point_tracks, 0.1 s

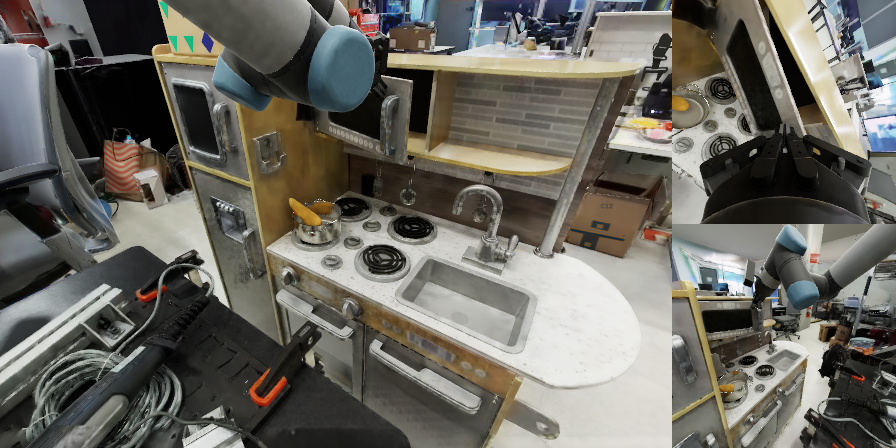R 78 -255 612, 57 19 80, 67 -67 -32, 1. Camera 581, -3 -84 -55
0: (342.1, 47.3, 0.516)
1: (373.7, 91.8, 0.615)
2: (381.7, 82.7, 0.608)

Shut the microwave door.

0: (352.0, 46.3, 0.522)
1: (381.0, 90.2, 0.623)
2: (388.6, 81.7, 0.616)
